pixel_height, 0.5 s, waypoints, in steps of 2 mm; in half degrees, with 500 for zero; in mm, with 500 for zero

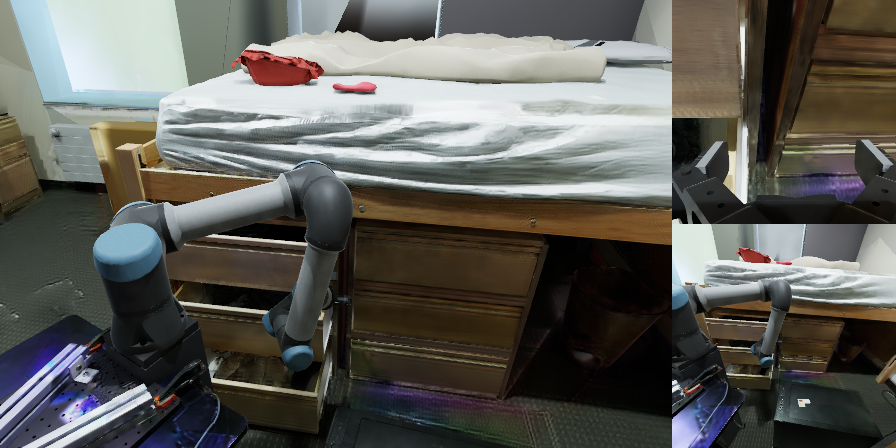R -7 885 1087, 26 67 70, 96 -14 -23, 85. Camera 1432, 0 48 88, 100 0 0

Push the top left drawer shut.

R305283300500492516501
